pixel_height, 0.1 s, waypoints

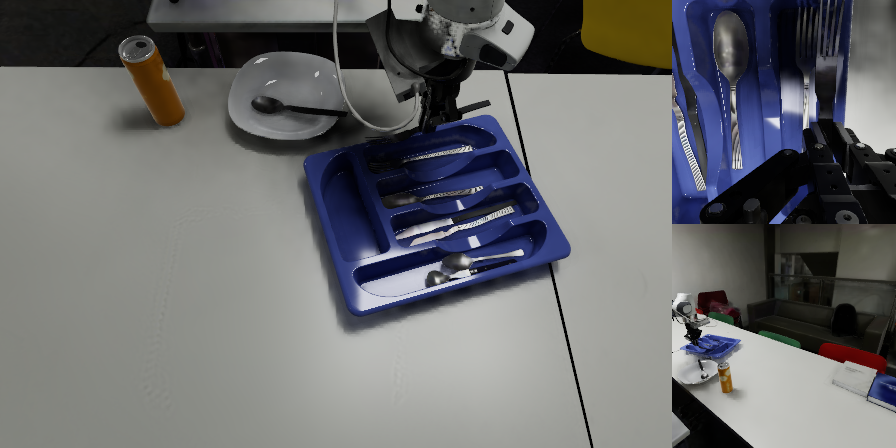R 145 531 454, -1 100 1, -24 -1 97, 11. Camera 627, 0 89 46, 100 0 0

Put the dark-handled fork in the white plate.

R384096105499519501489
